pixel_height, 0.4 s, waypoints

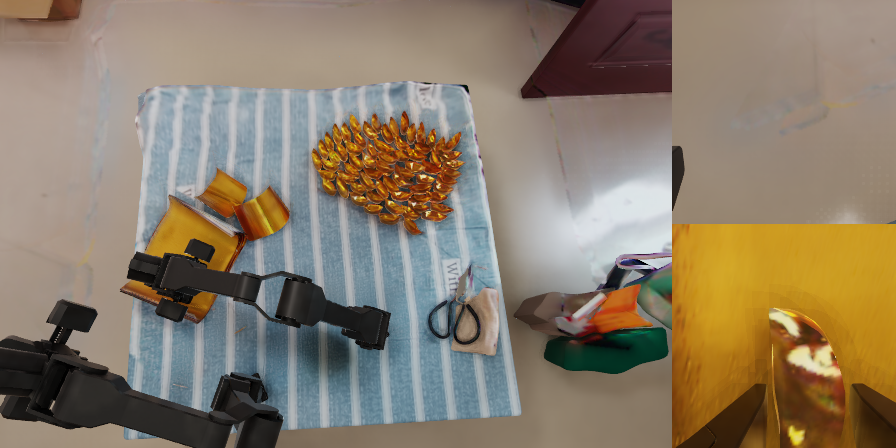R -363 1025 144, -27 96 11, 36 0 93, 28. L -516 761 -10, -72 64 26, 34 1 94, 86. Camera 1062, 0 96 27, 100 0 0

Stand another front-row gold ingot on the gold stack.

R189280037500500501499 L042347301500502500500
